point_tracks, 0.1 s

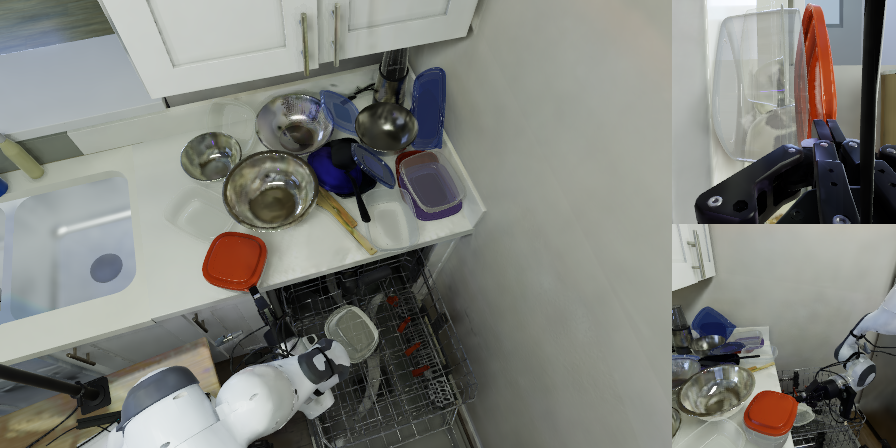R -217 179 1142, -54 -77 35, 4 -44 -90, 3. Camera 1187, 1 -46 -89
0: (276.5, 330.2, 1.100)
1: (254.8, 292.9, 1.153)
2: (253.7, 290.3, 1.132)

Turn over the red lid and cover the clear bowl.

0: (276.4, 330.4, 1.105)
1: (254.3, 293.4, 1.156)
2: (253.4, 291.2, 1.137)
